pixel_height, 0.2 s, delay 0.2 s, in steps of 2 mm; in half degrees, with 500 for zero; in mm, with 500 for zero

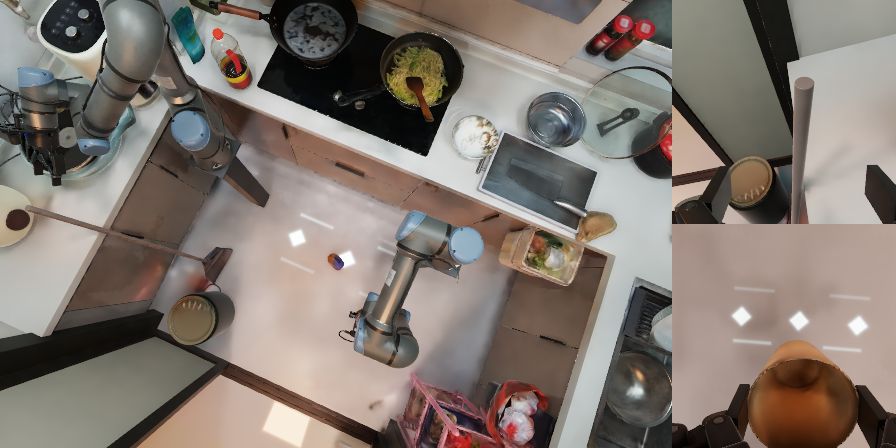R 139 1829 -235, 1 100 1, -95 1 33, 69. L -895 958 285, -26 54 -80, -87 23 44, 87. Camera 2030, 0 99 15, 100 0 0

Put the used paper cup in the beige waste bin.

R363315115500500500460 L048181536500500500501
